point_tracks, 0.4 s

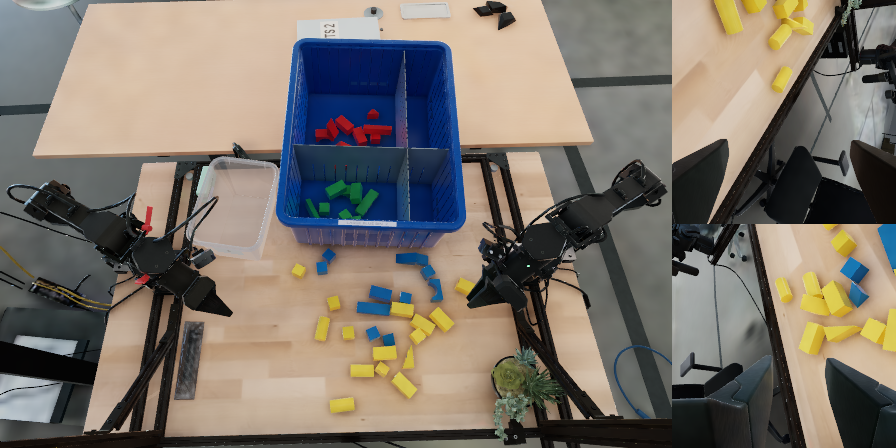R 278 154 808, -69 65 32, 21 -24 95, 26. L -230 173 812, 71 62 32, 45 -5 -89, 67. Camera 1026, -1 -44 -90
0: (523.3, 263.1, 0.770)
1: (475.0, 305.2, 0.787)
2: (472.3, 295.5, 0.830)
10: (172.5, 274.9, 0.773)
11: (226.8, 312.6, 0.773)
12: (218.5, 306.5, 0.851)

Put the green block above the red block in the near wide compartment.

done
